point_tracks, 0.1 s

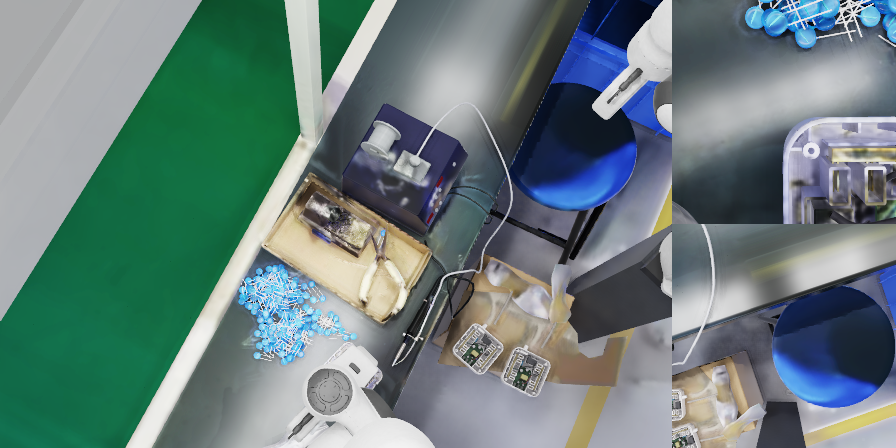R 503 -237 1267, 0 25 97, 72 -68 17, 78. L -8 317 1364, 1 24 97, 70 -70 17, 2. Camera 1489, 0 -25 -97
0: (657.1, 53.5, 1.151)
1: (609.2, 104.7, 1.259)
2: (646.1, 68.1, 1.276)
10: (330.9, 393.8, 1.247)
11: (335.8, 390.8, 1.365)
12: (327.6, 399.5, 1.362)

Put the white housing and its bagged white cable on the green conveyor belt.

0: (657.1, 53.4, 1.151)
1: (609.2, 104.7, 1.259)
2: (646.1, 68.1, 1.276)
10: (313.6, 404.3, 1.172)
11: (319.7, 400.6, 1.290)
12: (312.0, 409.4, 1.287)
